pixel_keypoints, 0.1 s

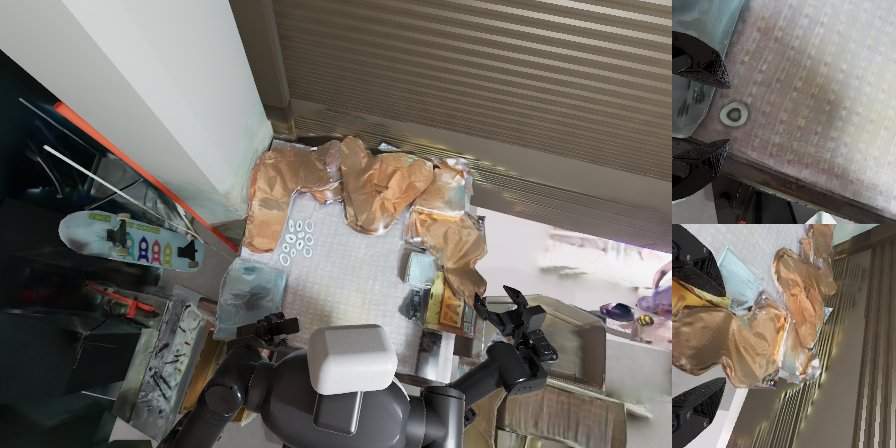R 492 206 1133, -20 -59 78, 97 -21 9, 92. L -185 380 1268, 25 24 94, 17 94 -28, 59. Camera 1368, 0 -29 -96

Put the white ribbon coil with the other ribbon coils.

L435659502451671503449643501
